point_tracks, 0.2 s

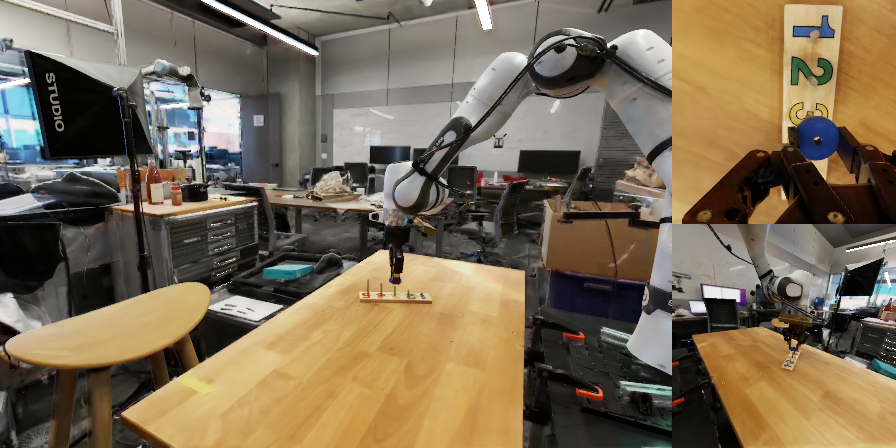R 179 164 1032, -1 98 20, -4 20 -98, 38. Camera 432, 1 -98 -20
0: (396.8, 239.8, 1.008)
1: (393.8, 274.9, 1.060)
2: (396.3, 281.7, 1.004)

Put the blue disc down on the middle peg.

0: (396.6, 240.1, 1.010)
1: (394.4, 277.3, 1.043)
2: (395.3, 279.6, 1.024)
